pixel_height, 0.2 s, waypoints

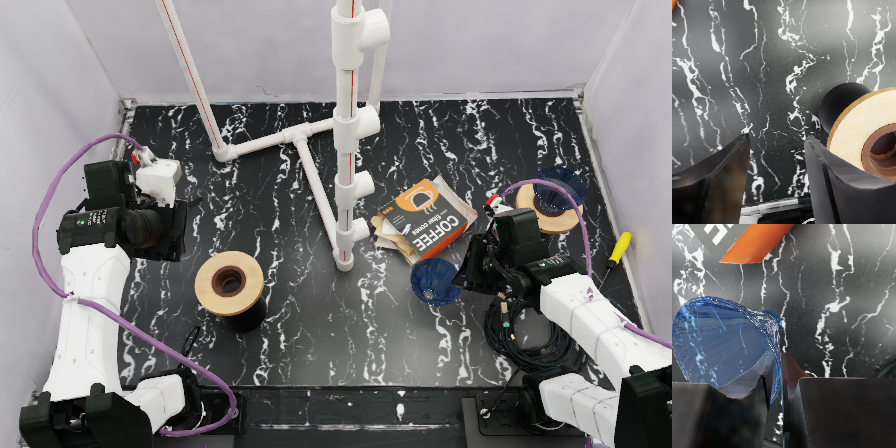R 212 896 401, -35 80 49, 92 40 0, 4. L -303 785 421, 10 83 54, 98 0 -17, 40. Camera 976, -2 86 50, 100 2 0

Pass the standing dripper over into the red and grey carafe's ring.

R460276097500500501496 L174250195500500500501
